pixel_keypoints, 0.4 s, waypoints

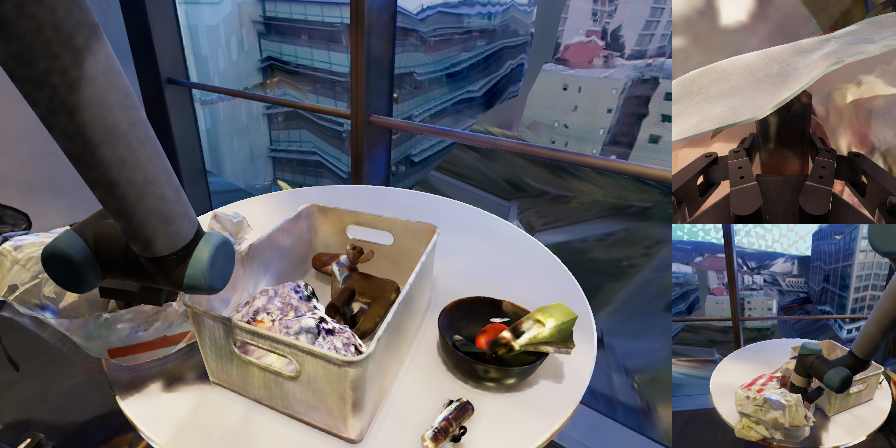R -327 179 754, -18 81 56, -98 -17 -8, 51. Camera 534, -2 -88 -47

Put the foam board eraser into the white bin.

R317566497333639499314637501
